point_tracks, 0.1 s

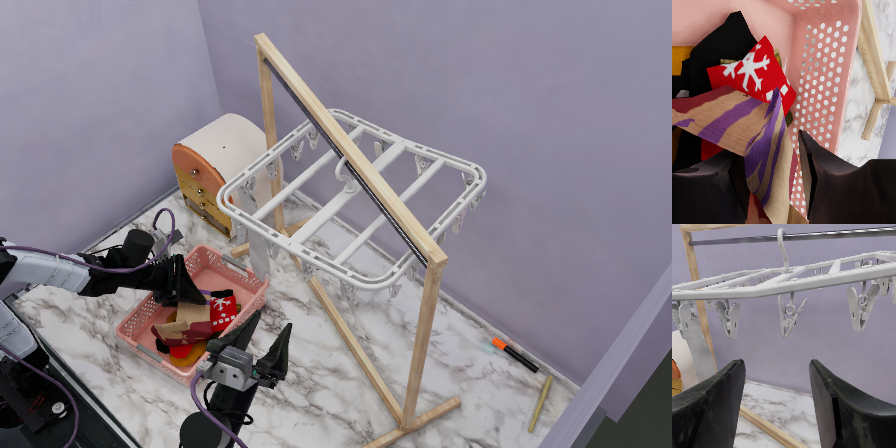R -101 152 1062, 36 -91 21, 92 31 -26, 50. L -309 168 1542, 78 17 61, 63 -29 -72, 34. Camera 1371, 0 -65 -76
0: (239.7, 398.3, 1.038)
1: (250.1, 315.5, 1.071)
2: (290.6, 331.0, 1.053)
10: (146.5, 293.2, 1.469)
11: (203.2, 296.6, 1.523)
12: (191.4, 301.9, 1.562)

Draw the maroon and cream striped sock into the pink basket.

0: (239.7, 398.3, 1.038)
1: (249.9, 315.4, 1.071)
2: (290.8, 331.1, 1.053)
10: (147.5, 291.6, 1.468)
11: (204.6, 294.1, 1.519)
12: (193.0, 299.4, 1.560)
